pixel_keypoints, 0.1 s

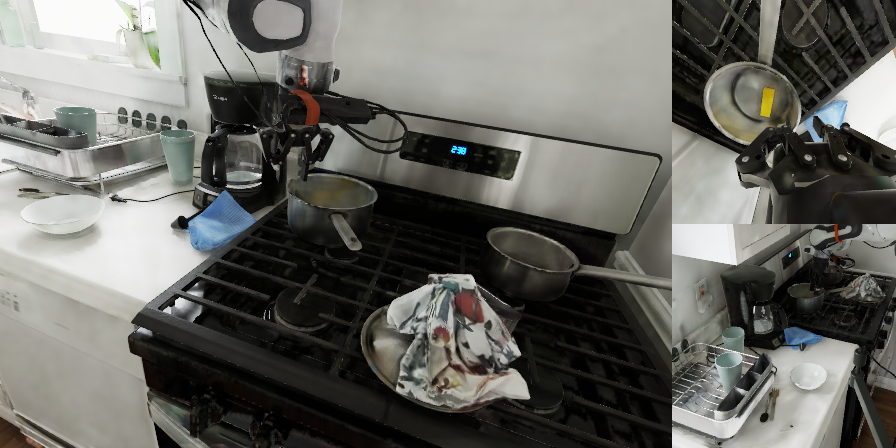R -85 -95 678, -17 79 59, -91 9 -40, 45. Camera 408, 11 -88 -46

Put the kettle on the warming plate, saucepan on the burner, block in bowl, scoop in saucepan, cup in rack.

R462356524469441519441443525
